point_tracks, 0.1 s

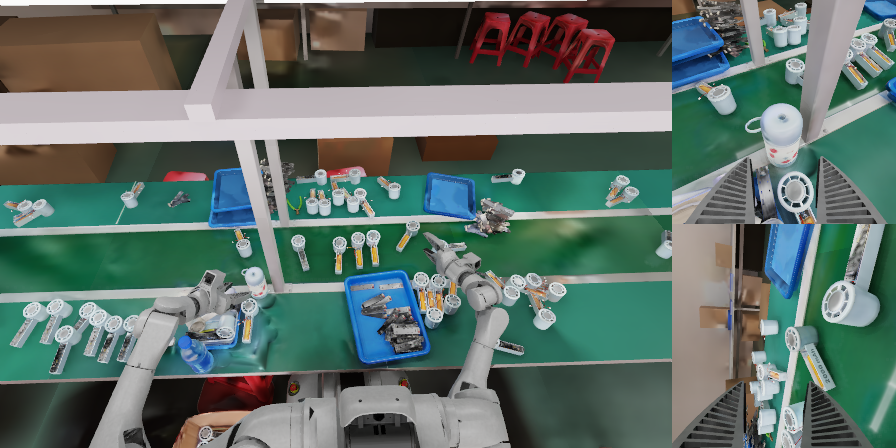R 352 73 1347, -31 -44 84, 13 86 50, 64. L -334 227 1198, 28 -1 96, 90 34 -27, 71. Camera 1242, 1 -63 -78
0: (444.8, 259.2, 1.246)
1: (427.0, 233.7, 1.327)
2: (427.0, 251.8, 1.368)
10: (217.9, 297.2, 1.083)
11: (250.2, 295.2, 1.186)
12: (228.2, 285.0, 1.211)

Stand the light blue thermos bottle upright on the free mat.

0: (444.9, 259.2, 1.246)
1: (427.1, 233.6, 1.326)
2: (427.0, 251.9, 1.369)
10: (216.5, 296.3, 1.087)
11: (249.0, 294.6, 1.190)
12: (227.1, 284.2, 1.215)
